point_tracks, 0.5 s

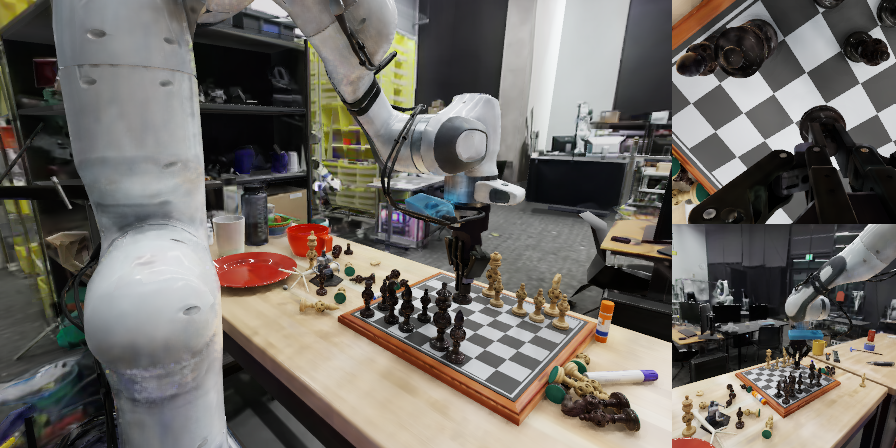R 241 119 697, 1 97 23, -13 -23 97, 14. Camera 398, 0 -97 -25
0: (467.3, 225.1, 0.670)
1: (466.9, 290.1, 0.681)
2: (458.6, 283.1, 0.714)

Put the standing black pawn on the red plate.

0: (369.6, 195.7, 0.858)
1: (372.0, 245.9, 0.878)
2: (366.8, 244.0, 0.895)
